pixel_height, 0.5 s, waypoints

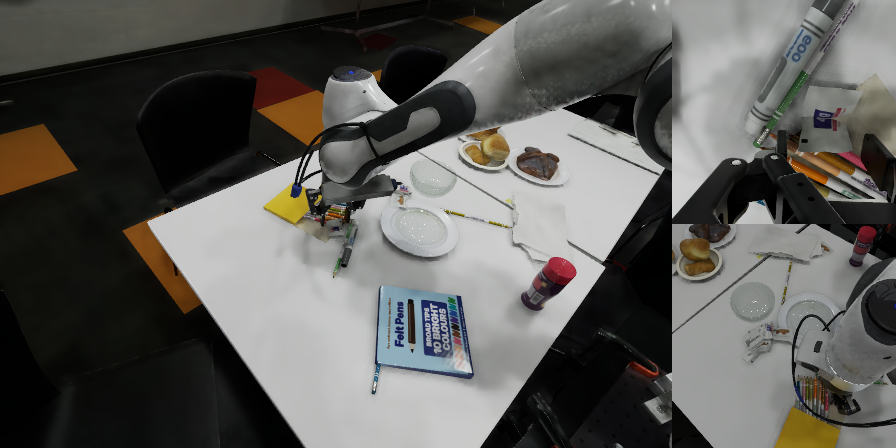R 49 583 588, 1 100 1, -97 1 -25, 58. Camera 603, 6 71 70, 100 -9 0

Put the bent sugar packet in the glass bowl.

R335220022499500500496
